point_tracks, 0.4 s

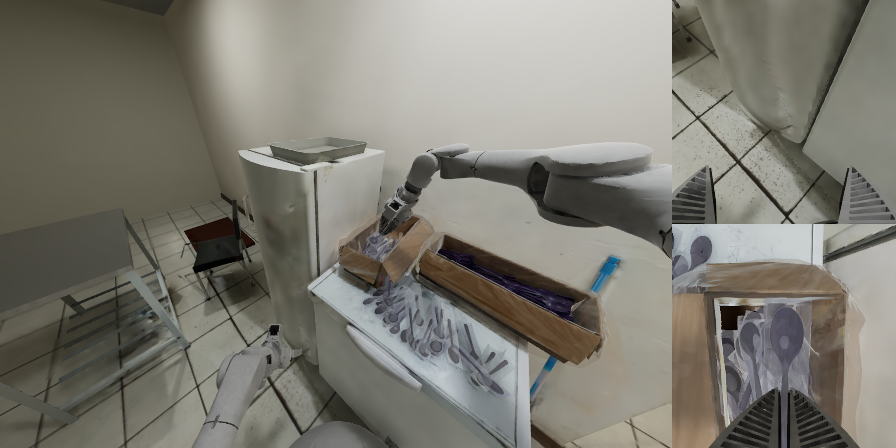R 201 35 805, -22 64 73, -70 -63 34, 7. L -208 517 765, -1 48 88, 100 0 0, 119. Base. Camera 663, 1 -86 -52
0: (395.6, 212.9, 0.717)
1: (385.3, 234.1, 0.801)
2: (380.4, 230.1, 0.810)
10: (276.8, 354.7, 0.660)
11: (301.9, 351.0, 0.765)
12: (267.7, 351.0, 0.764)
base: (0.000, 0.000, 0.000)

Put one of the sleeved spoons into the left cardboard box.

0: (393.9, 214.8, 0.725)
1: (383.0, 234.9, 0.810)
2: (378.9, 231.4, 0.818)
10: (276.8, 354.7, 0.660)
11: (301.9, 351.0, 0.765)
12: (267.7, 351.0, 0.765)
